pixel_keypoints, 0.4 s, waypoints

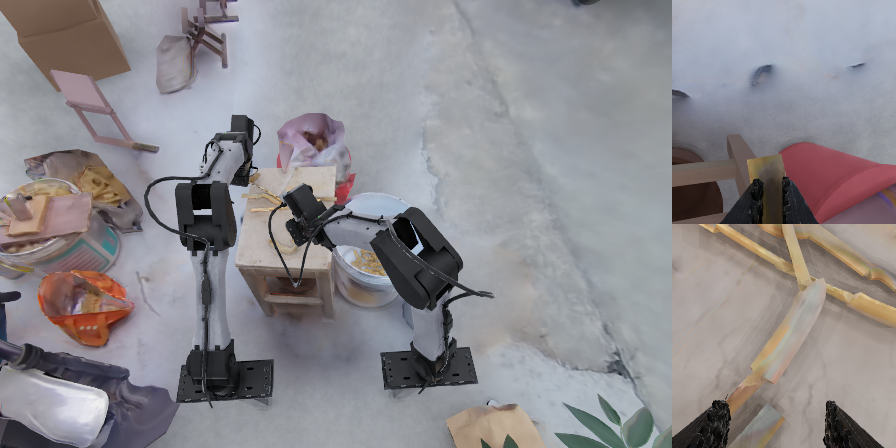R -93 2 964, -31 -2 95, 82 -52 25, 46. L -301 -143 1081, -33 18 93, 5 -98 20, 11. Camera 874, 0 -51 -86

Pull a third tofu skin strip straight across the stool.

R456532486444510495471506481 L404409500402424499401433501
